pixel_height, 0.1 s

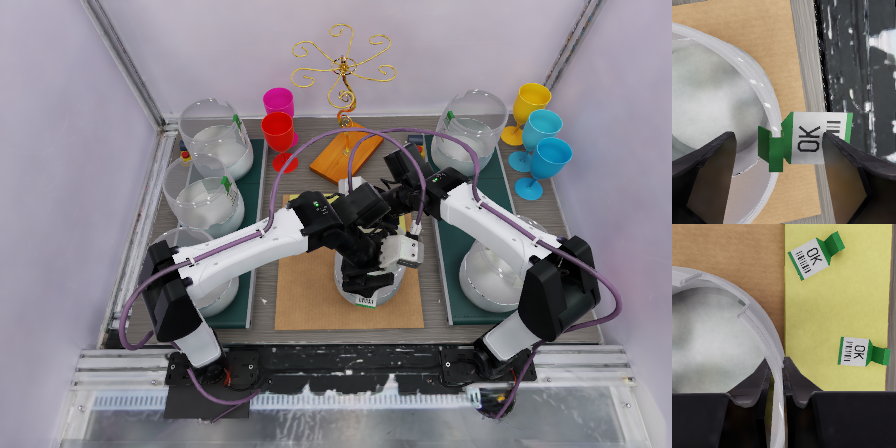R 46 792 448, -71 70 9, -1 -14 99, 7. L 53 772 308, 55 82 -17, -15 -10 -98, 60. Camera 955, -2 87 49, 100 2 0

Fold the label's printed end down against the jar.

R365223163500500500493 L372285146505499508501
